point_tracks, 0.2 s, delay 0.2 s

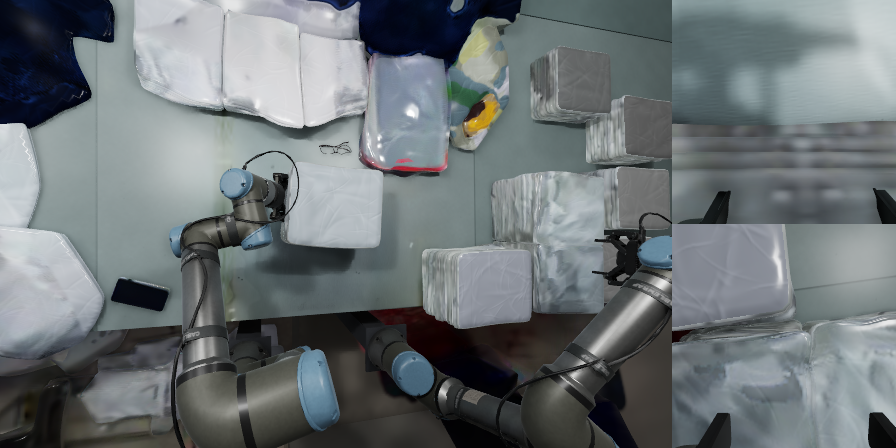R 761 95 895, -24 1 97, 11 -99 4, 87. L -156 -79 1011, 25 4 97, 7 -100 2, 88. Camera 1081, 23 -1 -97
0: (645.3, 260.5, 0.778)
1: (593.9, 274.6, 0.893)
2: (596.7, 238.1, 0.897)
10: (272.9, 195.3, 0.895)
11: (290.3, 183.9, 1.013)
12: (287.9, 216.2, 1.010)

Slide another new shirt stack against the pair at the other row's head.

0: (645.2, 260.5, 0.778)
1: (593.8, 274.7, 0.893)
2: (596.6, 238.1, 0.897)
10: (299.9, 201.5, 0.914)
11: (313.1, 188.6, 1.030)
12: (312.5, 220.4, 1.029)
